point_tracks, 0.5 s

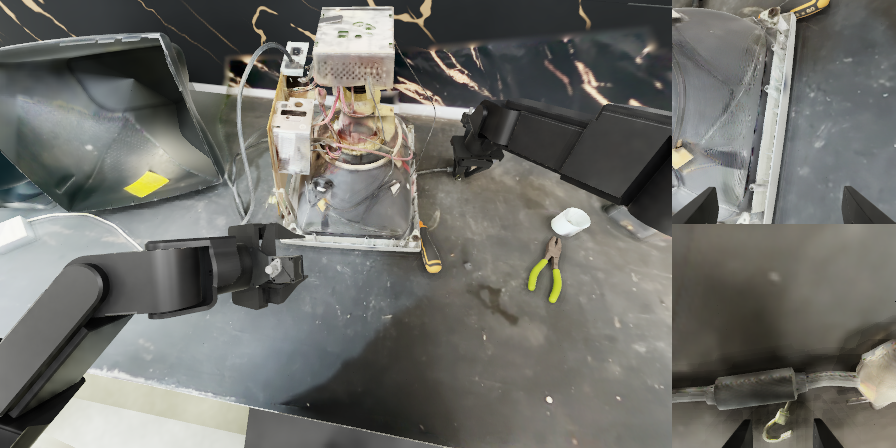R 312 -128 677, -1 48 88, 100 2 0, 27. L -56 50 403, 67 -3 74, 7 100 -3, 55. Base. Camera 540, 0 -50 -87
0: (484.4, 135.7, 0.572)
1: (451.8, 172.5, 0.677)
2: (470.5, 172.8, 0.677)
10: (218.0, 269.5, 0.315)
11: (300.0, 282.9, 0.402)
12: (296.6, 232.1, 0.404)
base: (0.000, 0.000, 0.000)

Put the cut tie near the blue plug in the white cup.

0: (481.5, 135.4, 0.569)
1: (448.6, 172.0, 0.675)
2: (467.9, 172.2, 0.675)
10: (218.0, 269.6, 0.315)
11: (299.9, 283.0, 0.402)
12: (296.5, 232.0, 0.405)
base: (0.000, 0.000, 0.001)
